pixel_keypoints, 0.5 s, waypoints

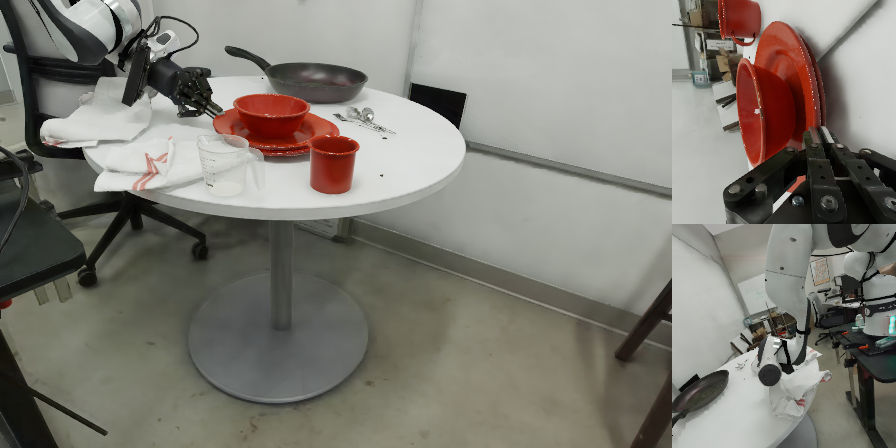R -268 -251 979, 82 58 3, -49 67 55, 5. Camera 357, 7 -85 -52

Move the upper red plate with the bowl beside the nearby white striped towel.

R341280503385325507382334503
